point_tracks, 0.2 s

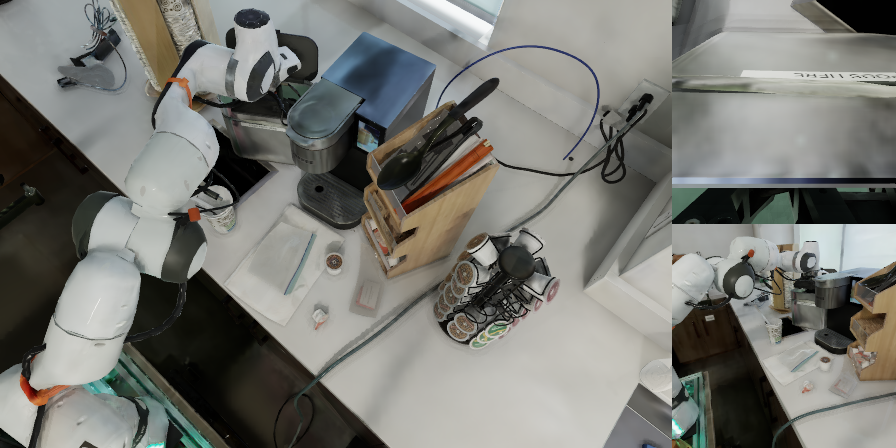R -169 -282 1194, 0 37 93, -99 -16 6, 33. Camera 1056, 0 -46 -89
0: (267.3, 91.0, 1.083)
1: (283.1, 121.3, 1.193)
2: (264.0, 118.5, 1.196)

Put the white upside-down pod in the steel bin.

0: (271.0, 97.7, 1.111)
1: (280.9, 126.1, 1.222)
2: (273.9, 125.0, 1.223)
